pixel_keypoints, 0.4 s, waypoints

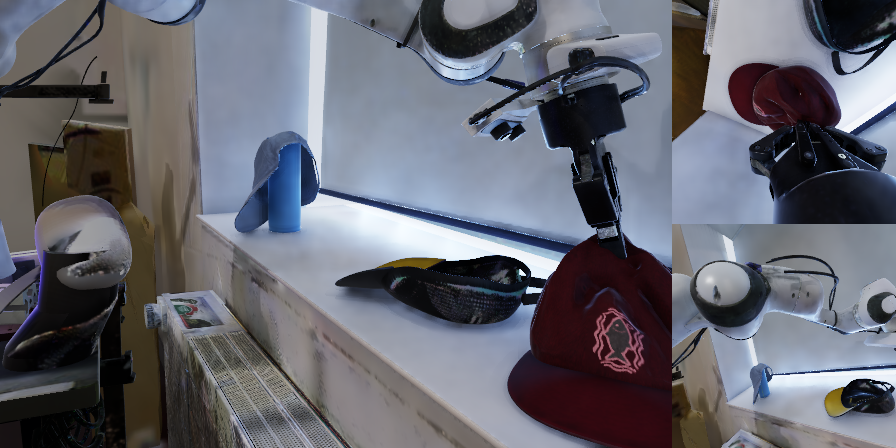R 287 25 563, 24 97 2, 53 -15 84, 6. Camera 250, 1 -98 -19

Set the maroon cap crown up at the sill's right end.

R752370503779539505781534496
